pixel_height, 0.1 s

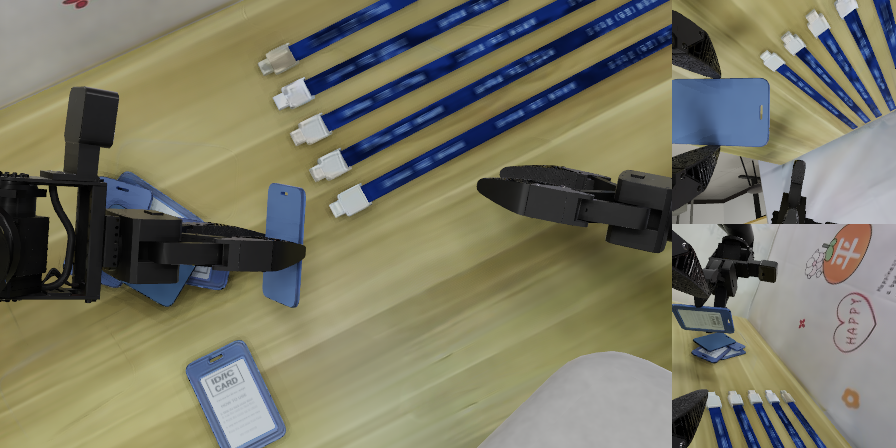R 134 845 220, -92 28 28, 37 87 34, 88. L -50 892 166, 85 52 9, 52 -80 -29, 68. Camera 1020, 0 98 21, 100 0 0

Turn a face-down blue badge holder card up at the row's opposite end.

R470196163489500510499 L297247130495489485488
